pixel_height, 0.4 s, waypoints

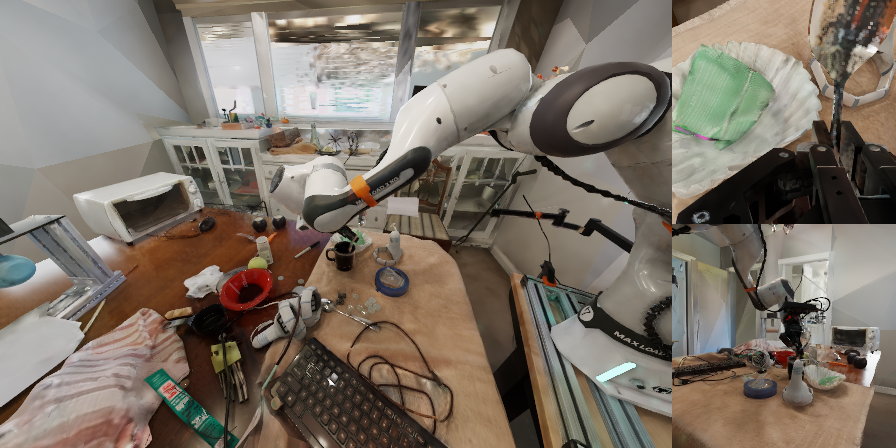R 62 397 558, 58 73 36, 56 -3 -83, 9. Camera 518, 0 52 85, 100 0 0

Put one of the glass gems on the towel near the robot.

R351240111502501503527
